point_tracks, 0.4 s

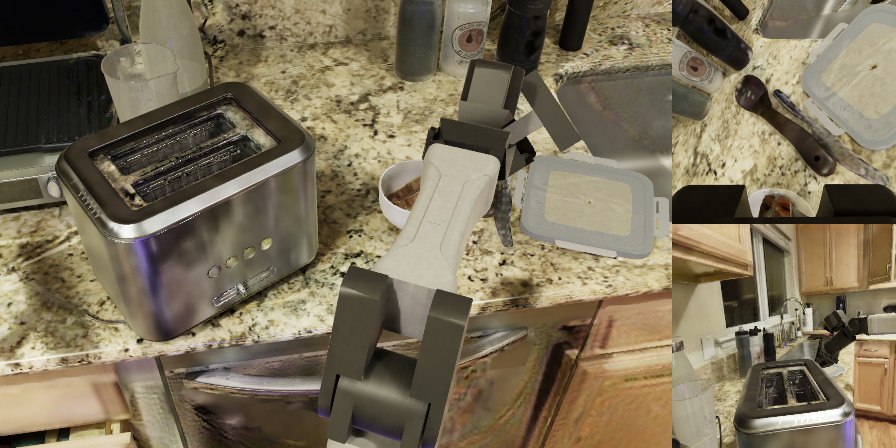R 159 -64 926, 29 -8 95, 52 85 -8, 15. Camera 711, 0 -70 -71
0: (446.9, 176.1, 0.811)
1: (453.0, 162.8, 0.927)
2: (467.5, 185.5, 0.924)

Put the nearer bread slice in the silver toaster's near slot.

0: (447.2, 177.8, 0.813)
1: (453.4, 164.9, 0.929)
2: (467.7, 187.4, 0.926)
